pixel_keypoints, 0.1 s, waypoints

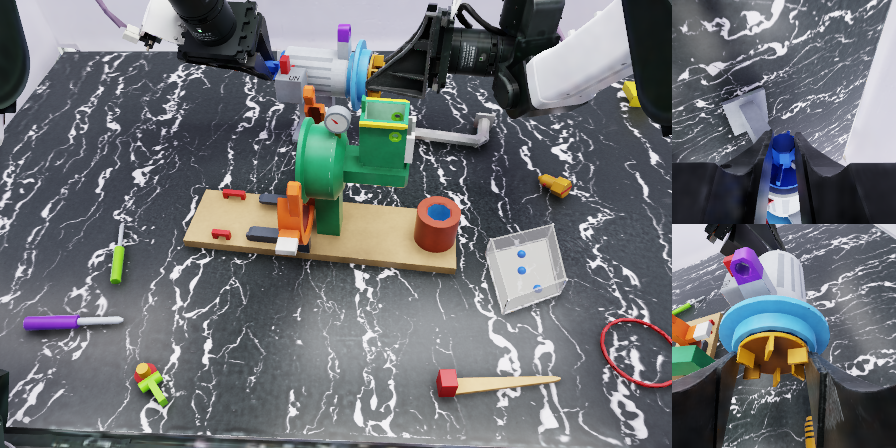R 59 -205 680, -98 -13 15, 19 -49 85, 57. L -106 -221 708, 13 22 97, 16 -97 20, 18. Camera 483, -2 -67 -74

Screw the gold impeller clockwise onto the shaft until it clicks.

R634284509543269530545274485 L399185499427255497424275502
